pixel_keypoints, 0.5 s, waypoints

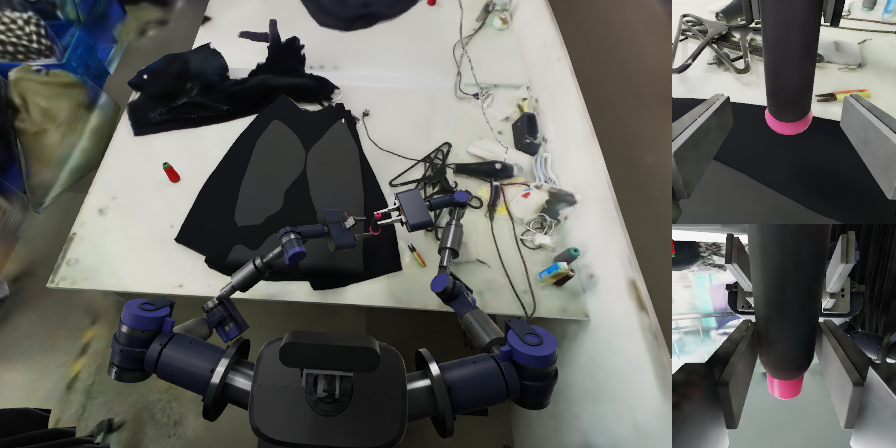R 153 -20 1286, -97 24 -9, 26 85 -45, 31. L 107 11 1314, 85 -7 53, 34 83 -44, 60. Camera 1327, 1 -47 -88

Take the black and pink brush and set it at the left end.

R575480500542489495544495505 L511506518541510523537497510
